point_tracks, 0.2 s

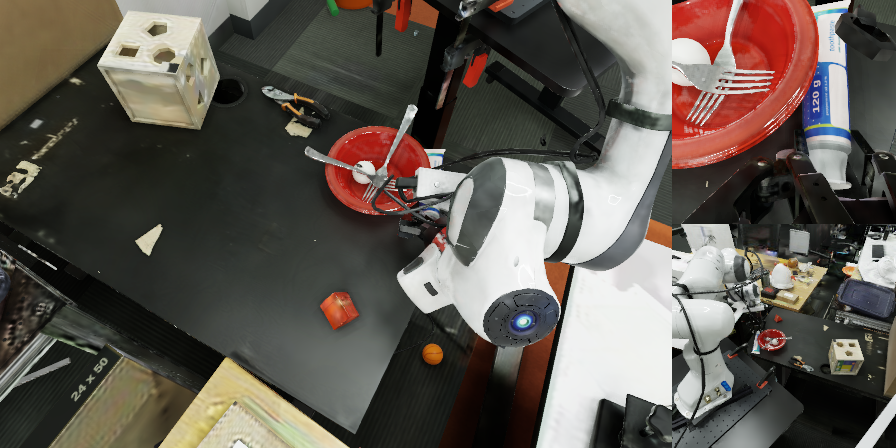R 157 -11 719, -4 -29 96, 99 12 8, 34. Camera 653, 0 -46 -89
0: (451.2, 241.0, 0.605)
1: (414.1, 215.4, 0.717)
2: (445.6, 219.3, 0.722)

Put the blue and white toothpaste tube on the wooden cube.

0: (458.9, 242.5, 0.602)
1: (430.3, 217.6, 0.715)
2: (442.0, 219.1, 0.717)
